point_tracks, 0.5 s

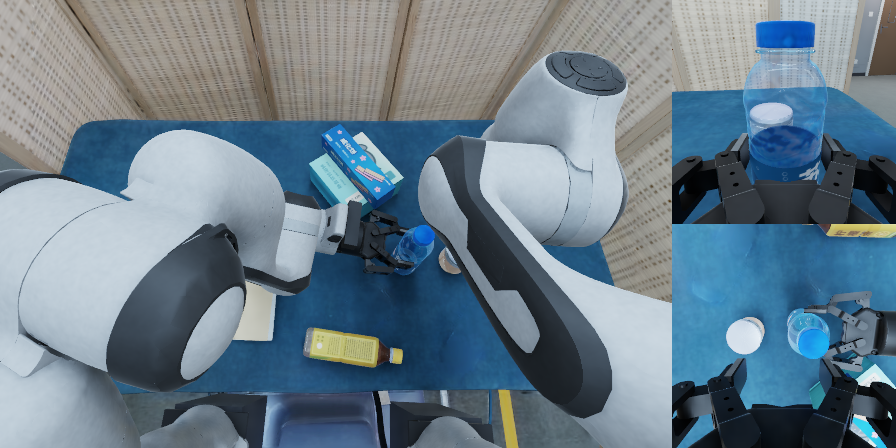R 210 -8 619, -3 39 92, -99 -13 2, 65. L 154 54 771, 97 21 16, -13 91 -38, 59. Camera 838, 2 -37 -93
0: (486.9, 185.4, 0.508)
1: (482.2, 222.7, 0.618)
2: (433.2, 216.3, 0.620)
10: (354.2, 237.8, 0.752)
11: (406.5, 266.5, 0.756)
12: (408.6, 231.9, 0.786)

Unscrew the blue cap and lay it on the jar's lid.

0: (464.2, 191.9, 0.514)
1: (463.7, 230.4, 0.621)
2: (416.1, 215.6, 0.629)
10: (355.9, 237.8, 0.753)
11: (409.1, 258.0, 0.760)
12: (410.5, 240.6, 0.775)
